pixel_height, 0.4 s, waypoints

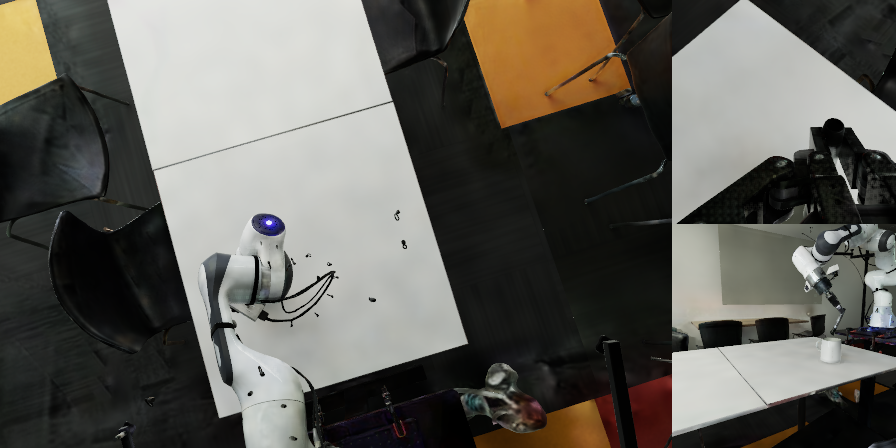R -251 1316 -93, -33 78 -54, -85 1 53, 15. Camera 1557, 0 100 8, 100 0 0

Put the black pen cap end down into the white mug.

R244300170501500500486
